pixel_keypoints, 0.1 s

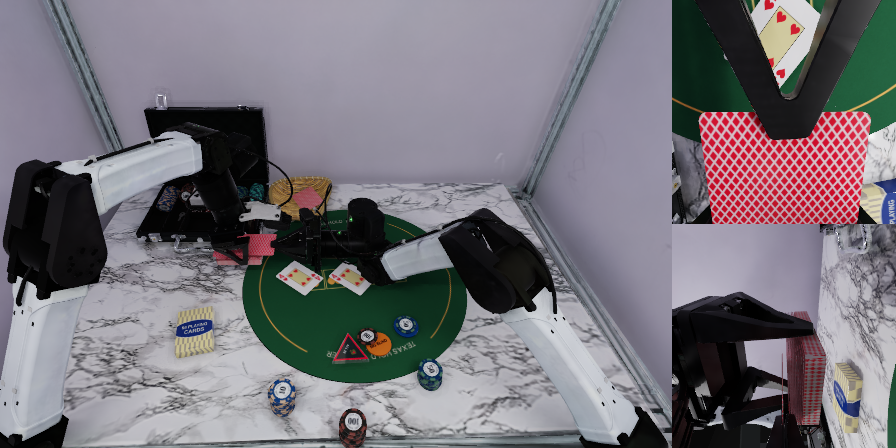R -120 42 757, -100 1 -4, -2 77 64, 0. L -187 51 764, 17 75 64, 2 65 -76, 63. Camera 637, 1 -76 -65

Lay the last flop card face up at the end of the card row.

R501527496441523495442533495 L387467501405556504411518498
